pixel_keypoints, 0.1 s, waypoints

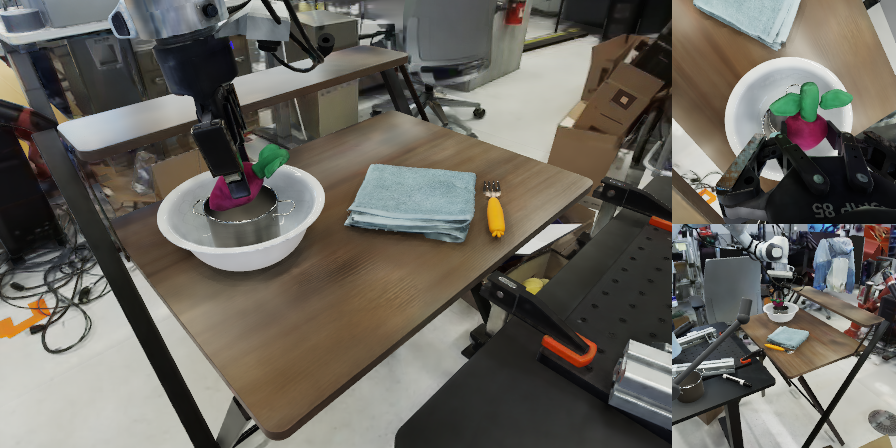R -113 -55 522, 20 80 56, 13 54 -83, 54. Camera 368, -3 -81 -58

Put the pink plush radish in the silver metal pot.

R367323555408445521406465590
